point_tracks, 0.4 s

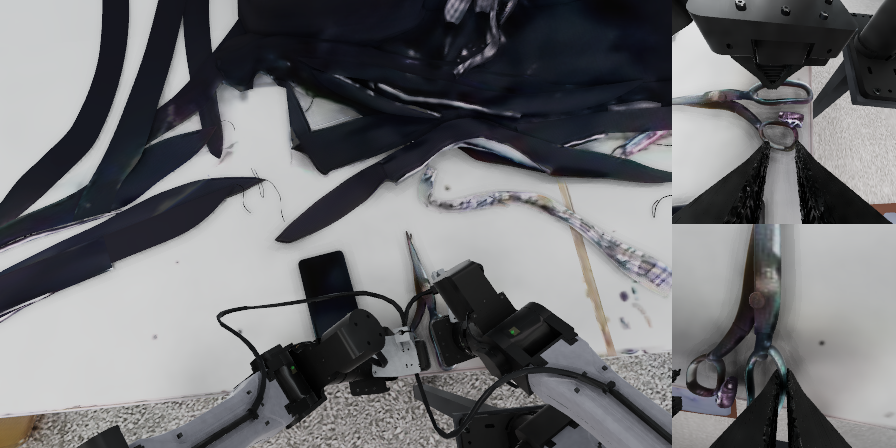R 190 177 706, -6 20 98, 95 -28 12, 9. L 98 203 683, 71 11 70, 16 94 -31, 29. Camera 750, 1 -29 -96
0: (480.1, 335.3, 0.589)
1: (443.6, 334.5, 0.705)
2: (459.7, 329.0, 0.708)
10: (345.7, 360.2, 0.599)
11: (401.2, 367.7, 0.676)
12: (394.9, 336.0, 0.691)

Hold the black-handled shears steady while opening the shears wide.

0: (477.5, 333.8, 0.596)
1: (444.8, 327.1, 0.714)
2: (456.0, 323.6, 0.715)
10: (351.4, 355.8, 0.600)
11: (408.8, 366.6, 0.671)
12: (404.6, 335.1, 0.685)
